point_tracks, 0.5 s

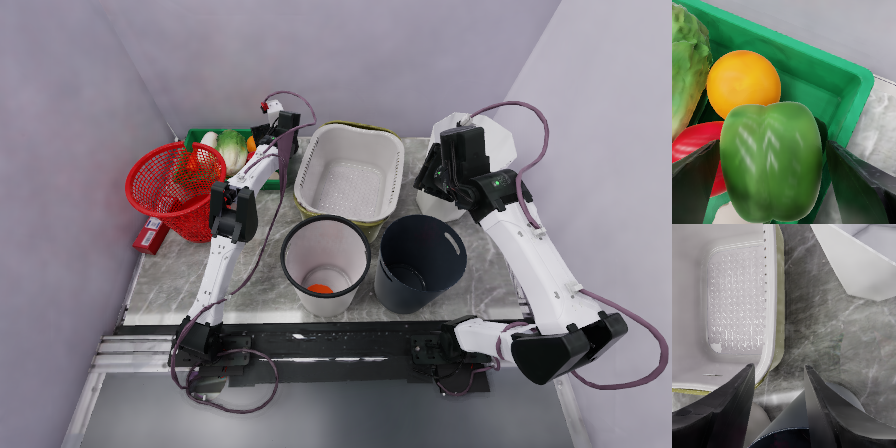R 214 -101 718, 1 -35 94, 93 34 12, 41. L -221 -275 1054, -47 -42 77, 87 -36 34, 85. Camera 864, 2 -51 -86
0: (443.6, 194.0, 0.605)
1: (415.5, 176.1, 0.714)
2: (439.1, 185.4, 0.721)
10: (283.6, 152.2, 0.961)
11: (285.8, 139.8, 1.072)
12: (257.0, 148.2, 1.036)

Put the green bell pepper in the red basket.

0: (443.7, 194.1, 0.605)
1: (415.4, 176.0, 0.714)
2: (439.2, 185.4, 0.721)
10: (283.9, 152.6, 0.964)
11: (285.6, 139.8, 1.074)
12: (256.7, 148.6, 1.037)
